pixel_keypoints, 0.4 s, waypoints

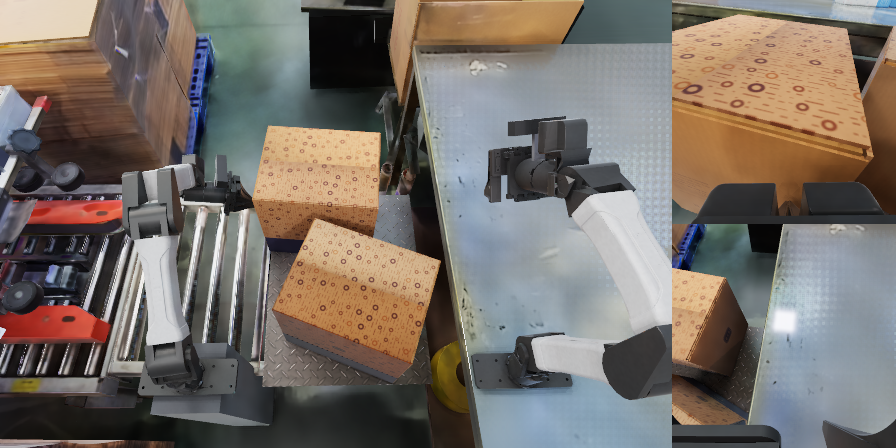R 351 -68 820, -8 -21 97, 99 -11 6, 74. L -234 -54 1139, 92 4 39, 19 81 -55, 0. Camera 1212, 0 -48 -88

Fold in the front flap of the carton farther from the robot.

R701465500648455501688448500 L366452483410462490409454489
